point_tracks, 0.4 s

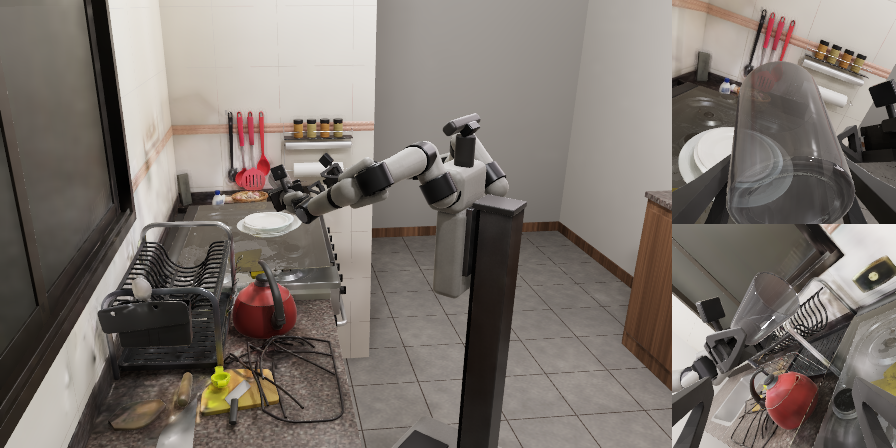R -68 -149 2140, -75 12 -66, -53 50 69, 88. L -168 -115 1976, -22 -36 90, 92 -37 8, 60. Base. Camera 870, 0 -94 -34
0: (342.0, 179.6, 2.218)
1: (324.7, 173.4, 2.102)
2: (309.2, 190.2, 2.177)
10: (290.1, 200.8, 1.867)
11: (295.8, 184.2, 1.979)
12: (273.0, 193.3, 1.973)
base: (0.000, 0.000, 0.000)

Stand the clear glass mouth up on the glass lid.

0: (338.8, 179.9, 2.218)
1: (321.2, 169.3, 2.105)
2: (306.5, 190.2, 2.171)
10: (289.4, 201.3, 1.915)
11: (298.0, 184.1, 2.021)
12: (279.0, 189.1, 2.023)
